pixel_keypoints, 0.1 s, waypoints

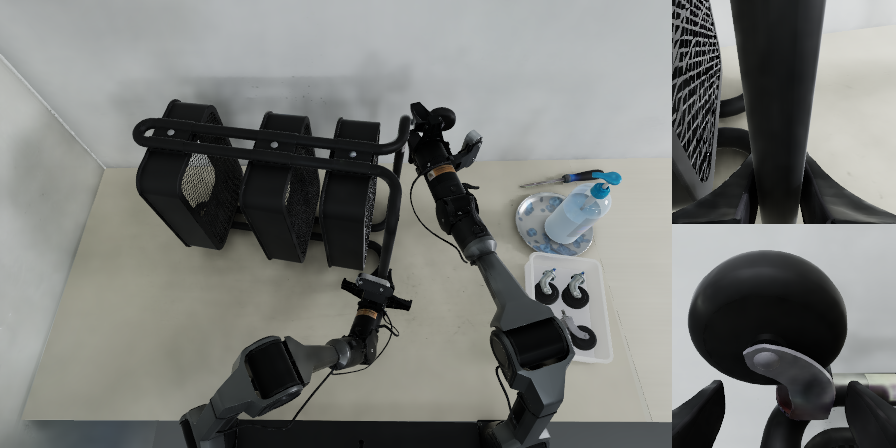R 165 -211 851, -26 -85 46, 4 47 88, 73. L 116 119 1002, 32 -63 71, 94 29 -16, 22. Camera 1034, -4 -45 -89

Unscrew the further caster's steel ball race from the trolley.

R600417506582325506576375511 L534630501551574502544571499
